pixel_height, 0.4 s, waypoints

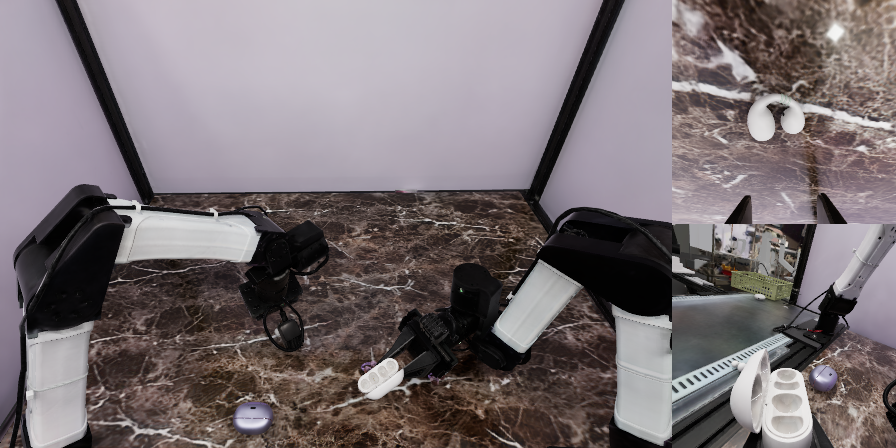R 73 535 293, -83 1 -55, -54 -22 81, 24. L -140 608 471, -19 94 30, -84 0 -54, 39. Camera 651, -1 64 77, 100 1 0

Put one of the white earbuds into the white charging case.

R388370116500500500476 L279322027500502500501
